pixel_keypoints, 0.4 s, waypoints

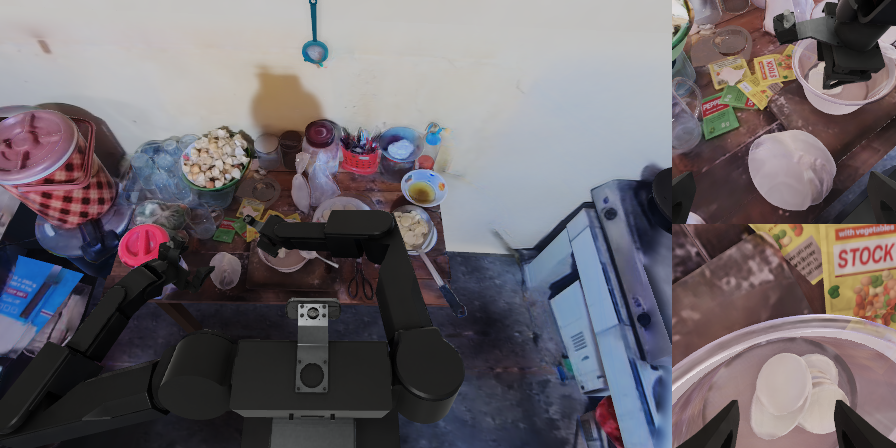R -189 61 1278, -8 28 96, 52 -81 28, 55. L -374 95 1089, 48 -27 83, 80 52 -29, 99. Camera 1219, 1 -51 -86

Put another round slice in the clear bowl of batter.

R447496465444529469458493468 L326577500
